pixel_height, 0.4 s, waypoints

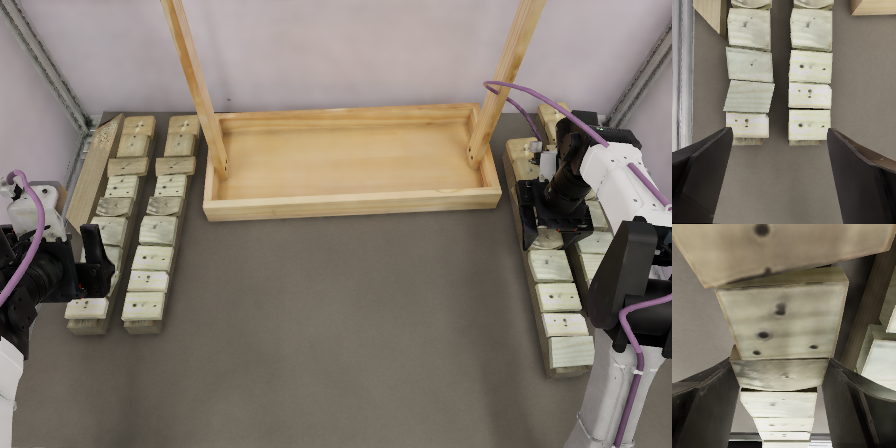R 370 820 444, 0 100 7, 100 0 0, 61. L -378 678 327, -1 65 76, 100 0 1, 79. Camera 875, -1 86 51, 100 1 0

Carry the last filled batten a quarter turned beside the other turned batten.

R542247041497500500459 L080266197501500500501
